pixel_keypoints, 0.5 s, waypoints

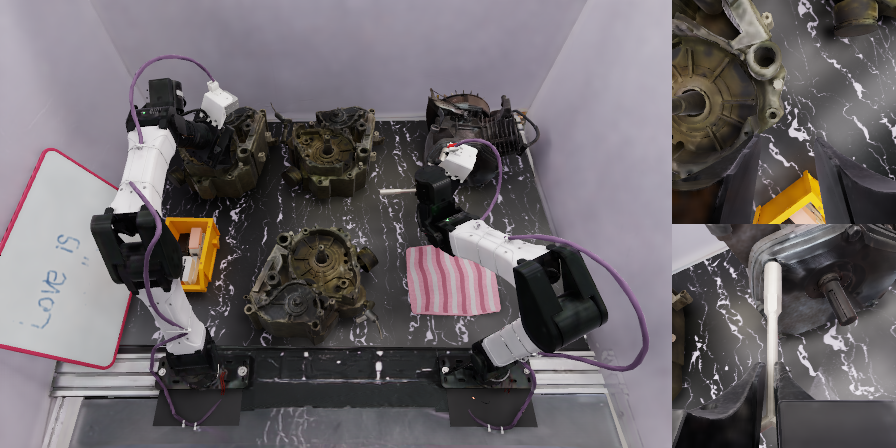R 240 -109 982, 31 -64 70, 92 39 -6, 8. L -268 -163 969, 43 -7 90, 77 55 -33, 40. Camera 949, 0 -51 -86

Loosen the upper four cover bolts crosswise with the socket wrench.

R601481497599432499607435500 L349390499397408498378387500
